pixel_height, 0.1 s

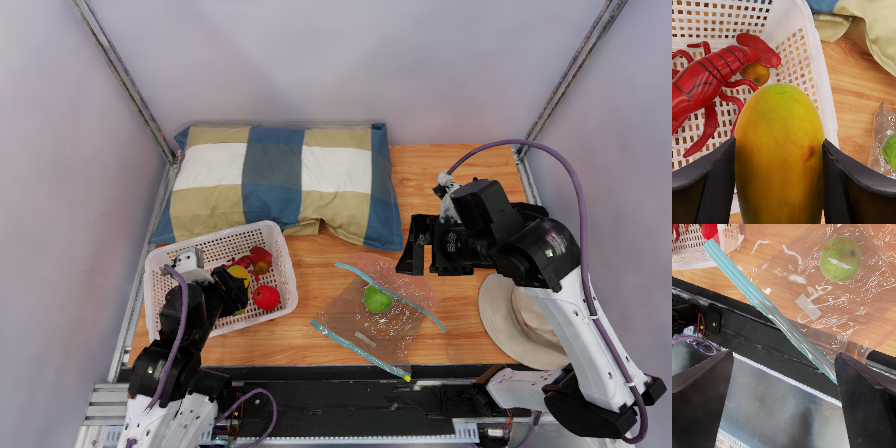R 146 646 285, -47 79 39, 88 43 19, 74. L -225 770 298, 11 46 88, 92 -39 9, 51. Camera 985, -1 87 50, 100 1 0

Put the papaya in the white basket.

R443276311497503484501 L222277206497497509477
